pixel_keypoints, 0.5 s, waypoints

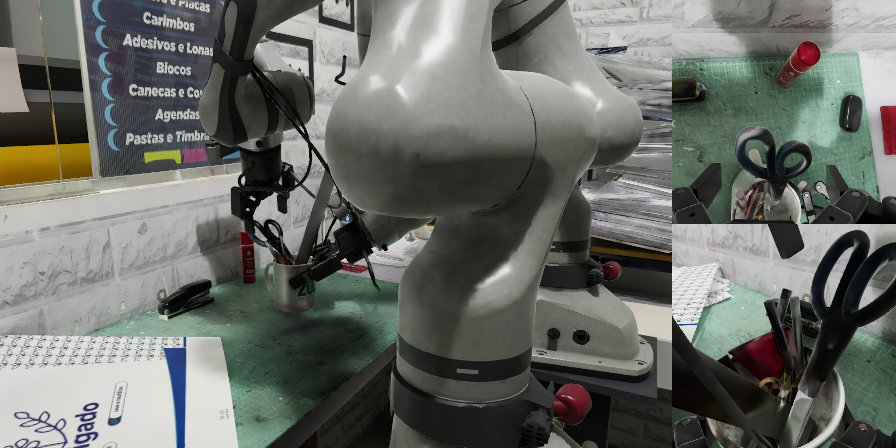R -89 105 1028, -87 49 -1, -12 -19 97, 82. L -138 -4 1043, 0 84 55, 62 -43 65, 88. Camera 372, 0 -98 -20

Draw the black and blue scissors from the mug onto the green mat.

R508535500456587520454573482 L426434517449494518410530515
